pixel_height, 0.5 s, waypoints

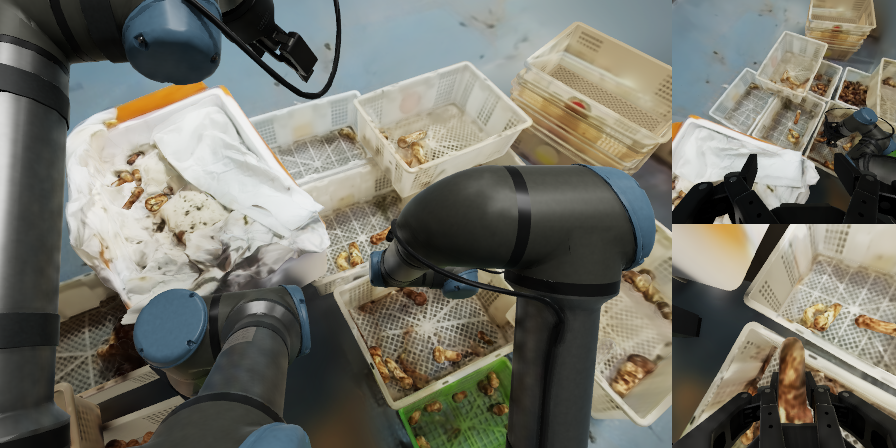R 148 998 463, -40 92 5, 57 20 80, 34. L -77 394 527, 29 88 38, 79 1 -61, 88. Camera 1250, 0 85 52, 100 0 0

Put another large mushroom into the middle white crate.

R390255284507491498501 L286064857
